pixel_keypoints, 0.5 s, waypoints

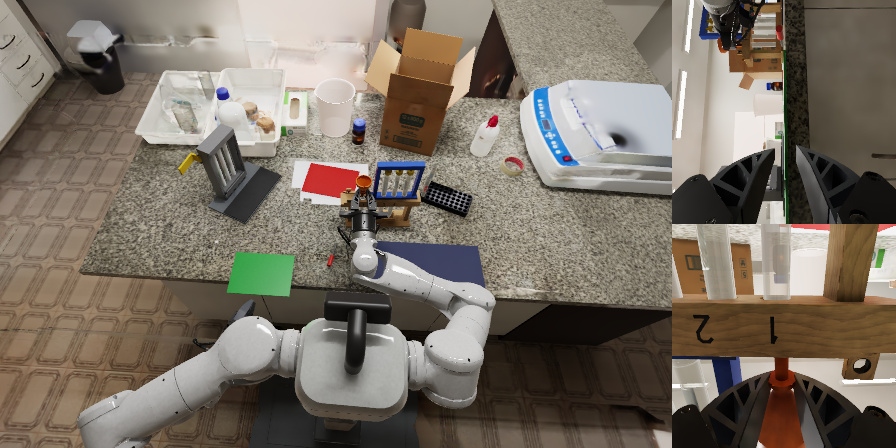R 87 -109 1139, 2 -90 43, -100 -2 0, 17. L -264 251 1112, 40 -77 50, -2 54 84, 29. Camera 1079, 1 -54 -84

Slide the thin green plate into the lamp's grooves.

R528500508531449507525450507 L395673500417622496415616504
